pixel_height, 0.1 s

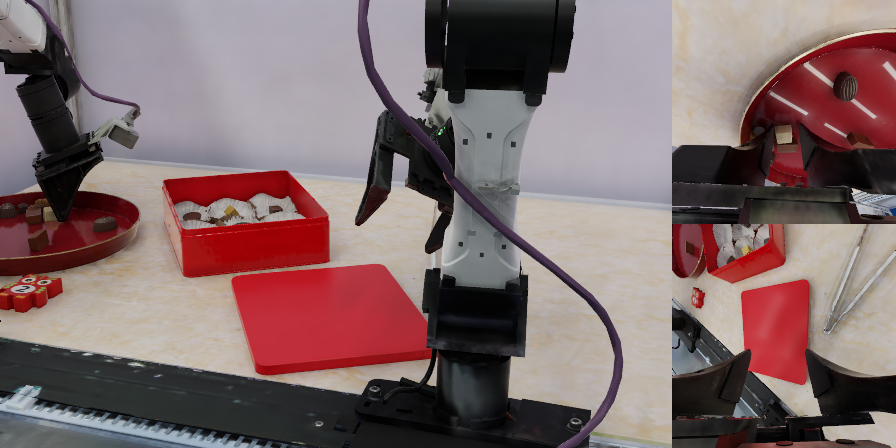R 70 322 940, -47 68 57, 88 44 19, 86. L -417 415 1291, 31 95 5, 27 -4 -96, 39. Camera 435, 0 32 95, 100 0 0

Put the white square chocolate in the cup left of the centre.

R398225113500500500499 L057206024503500502501
